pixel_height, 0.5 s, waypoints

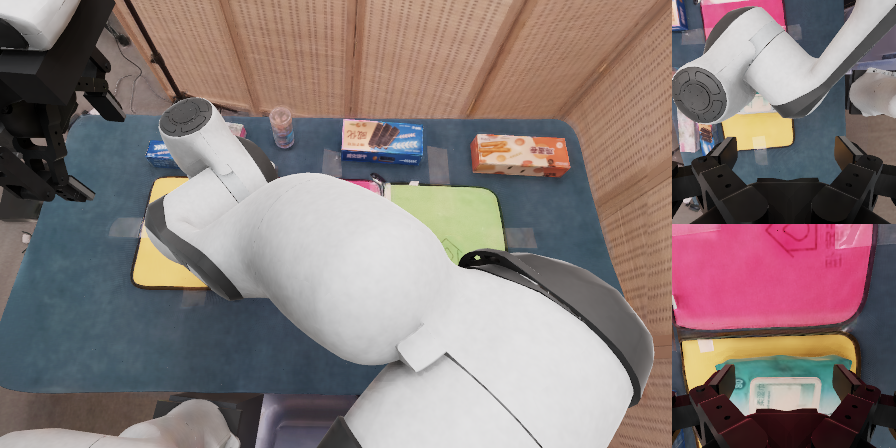R -183 707 295, 1 100 0, -5 0 -100, 85. L -232 313 199, 1 100 -1, -10 -1 -99, 85. Camera 833, 1 93 37, 100 -1 0

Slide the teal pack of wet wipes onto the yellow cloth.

done
